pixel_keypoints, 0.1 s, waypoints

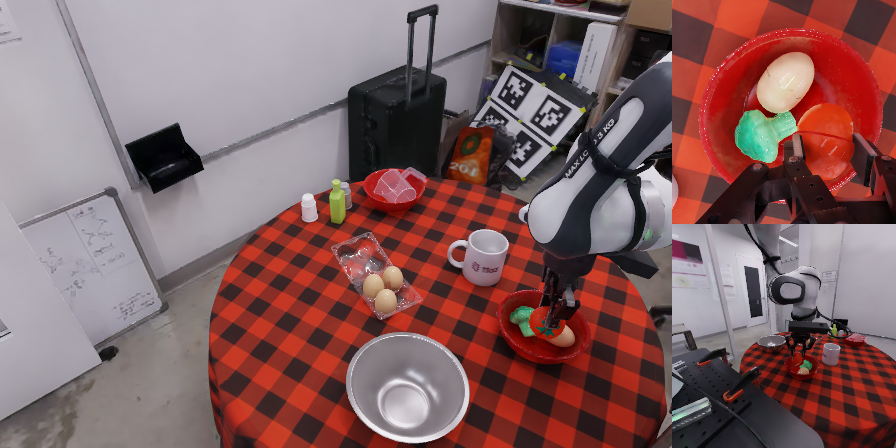R 378 161 809, 1 83 56, -18 55 -81, 39. Camera 750, -4 -77 -63

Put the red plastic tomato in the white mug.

R740532449720612432723624470
